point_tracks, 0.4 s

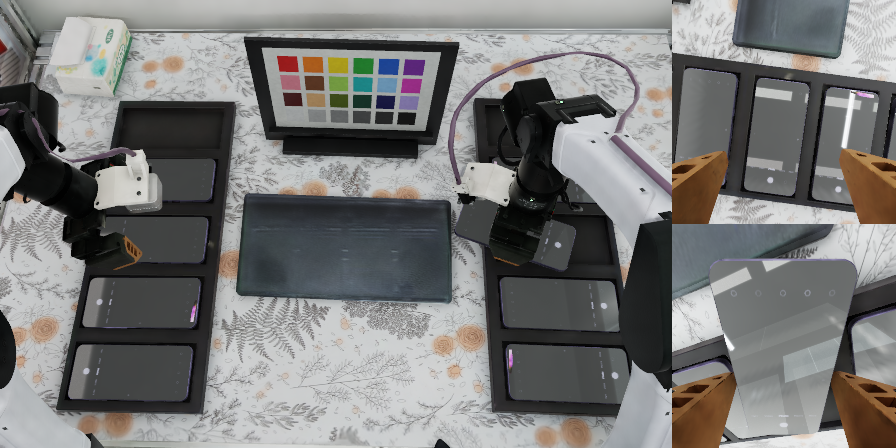R 258 5 879, 4 46 89, 38 -83 42, 75. L -279 -3 843, 43 34 84, 12 90 -43, 89. Camera 863, -2 -42 -91
0: (537.3, 184.0, 0.773)
1: (507.1, 255.8, 0.860)
2: (524.4, 200.6, 0.899)
10: (62.6, 187.8, 0.743)
11: (132.2, 258.1, 0.820)
12: (133.5, 187.3, 0.866)

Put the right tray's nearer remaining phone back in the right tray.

0: (583.2, 179.8, 0.752)
1: (554.8, 246.9, 0.846)
2: (552.5, 193.1, 0.878)
10: (62.5, 187.9, 0.743)
11: (132.2, 258.1, 0.820)
12: (133.5, 187.5, 0.866)
